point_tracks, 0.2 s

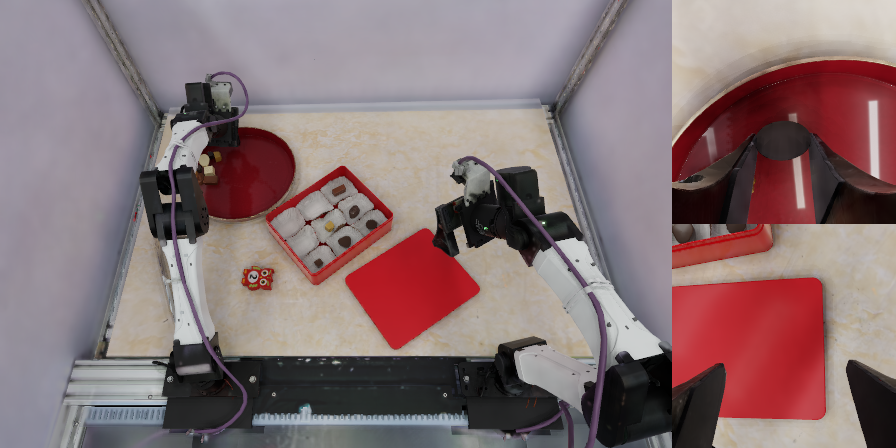R 241 13 891, -44 -12 89, 84 -41 36, 88. L -291 -231 1191, 13 -21 97, 99 7 -12, 38. Camera 959, -3 -49 -87
0: (498.6, 239.2, 0.784)
1: (433.5, 241.7, 0.871)
2: (472.7, 219.9, 0.910)
10: (212.4, 140.8, 1.075)
11: (240.4, 140.4, 1.188)
12: (220.1, 139.4, 1.195)

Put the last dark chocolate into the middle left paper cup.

0: (498.6, 239.1, 0.783)
1: (433.3, 241.8, 0.871)
2: (472.7, 219.9, 0.910)
10: (209.8, 128.0, 1.037)
11: (237.3, 124.1, 1.148)
12: (218.3, 123.0, 1.153)
